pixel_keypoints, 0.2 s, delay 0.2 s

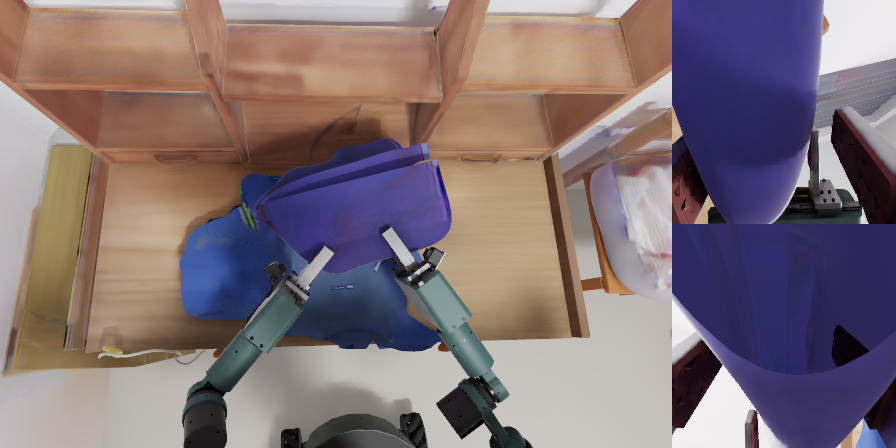R 78 20 589, -58 -81 -2, -6 1 100, 49. L -18 46 586, 64 -77 2, 4 1 -100, 44. Base. Camera 788, 3 -24 -97

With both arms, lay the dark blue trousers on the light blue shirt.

R595688520550593578548593507 L439711518489619575489618500 B500500500
